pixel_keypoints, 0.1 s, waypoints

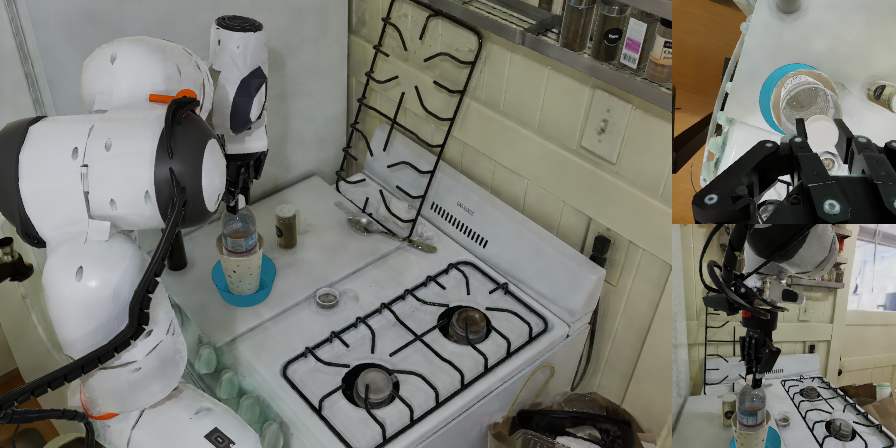R -169 -37 1345, -9 73 68, 53 -54 66, 27. Camera 1084, 0 -76 -65

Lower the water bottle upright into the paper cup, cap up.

R403391500397482503409466497
